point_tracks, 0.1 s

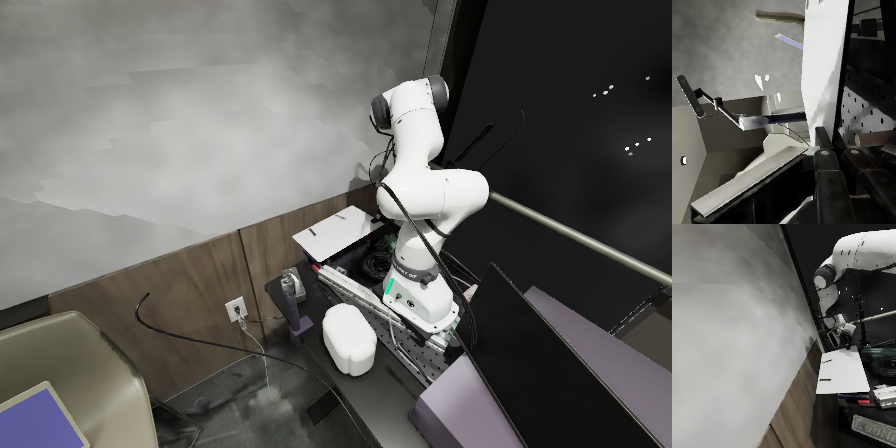R 149 -10 1071, -78 44 -44, 11 80 59, 4. Camera 732, 0 -79 -61
0: (395.7, 208.7, 1.124)
1: (374.3, 219.0, 1.064)
2: (374.5, 223.9, 1.078)

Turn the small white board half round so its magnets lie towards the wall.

0: (394.5, 210.8, 1.128)
1: (373.2, 223.9, 1.075)
2: (373.7, 227.8, 1.088)
